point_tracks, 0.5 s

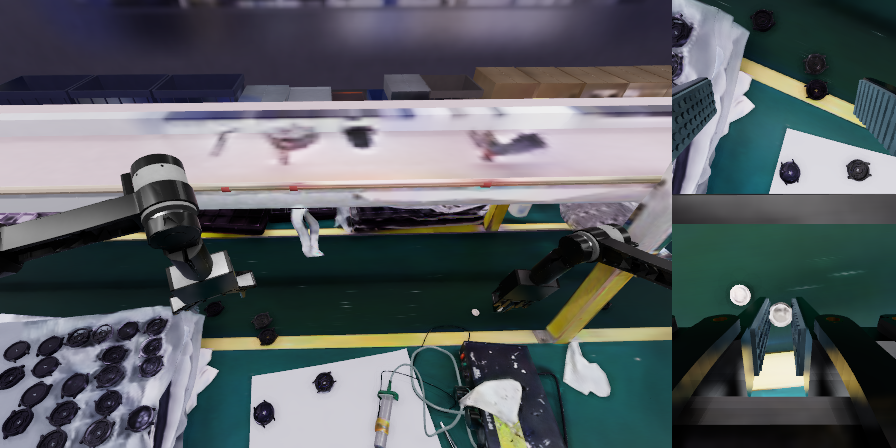R 468 235 909, 2 54 84, 100 6 -6, 15. L -245 161 677, -17 44 88, 91 -28 31, 84. Base. Camera 840, 0 -76 -65
0: (520.2, 291.4, 0.808)
1: (494.4, 306.2, 0.910)
2: (506.9, 307.1, 0.908)
10: (209.6, 284.7, 0.571)
11: (244.6, 291.7, 0.693)
12: (194.1, 309.1, 0.661)
base: (0.000, 0.000, 0.000)

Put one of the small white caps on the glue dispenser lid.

0: (543.1, 325.5, 0.705)
1: (512.6, 332.9, 0.812)
2: (520.7, 333.6, 0.811)
